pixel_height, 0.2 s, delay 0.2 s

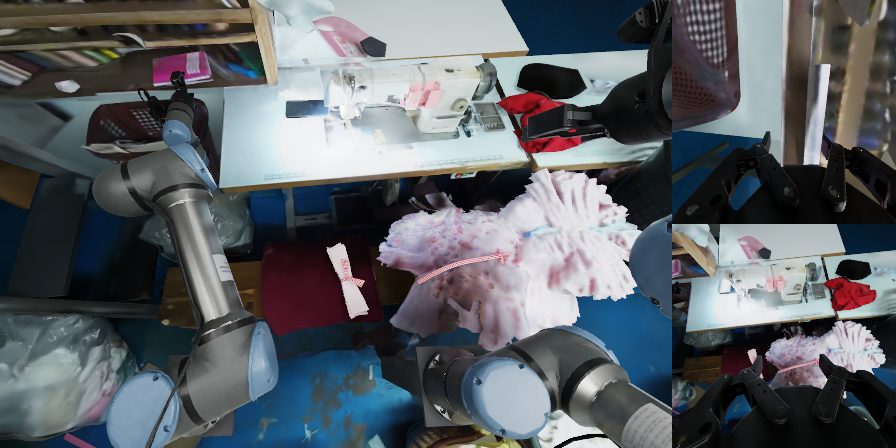R 340 348 301, -2 89 46, 100 1 3, 87. L -526 779 886, -19 21 96, -4 -98 20, 73. Camera 810, 2 92 40, 100 -2 0

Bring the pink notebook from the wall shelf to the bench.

L186088030500500500500
